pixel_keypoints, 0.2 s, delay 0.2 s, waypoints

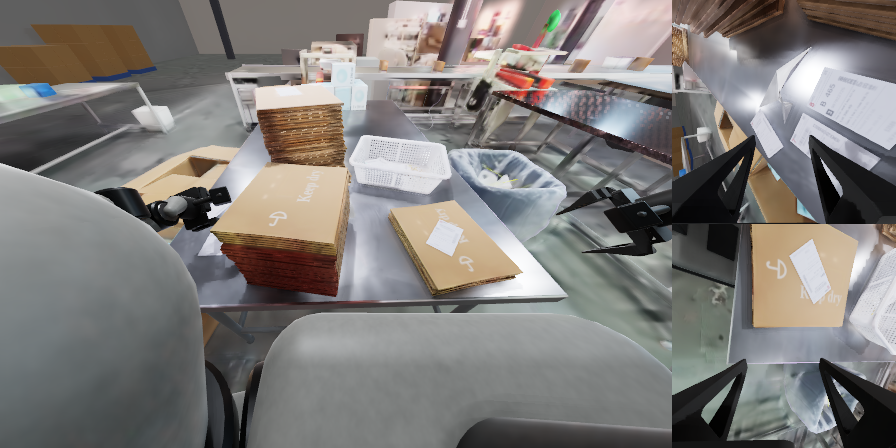R 532 15 415, -31 39 87, -23 -91 33, 88. L -375 -40 584, 7 1 100, 36 93 -3, 64. Base. Camera 499, 0 -69 -72

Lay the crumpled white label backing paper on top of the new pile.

R840471502756547499723476503 L347476510386503507376461508 B500500500
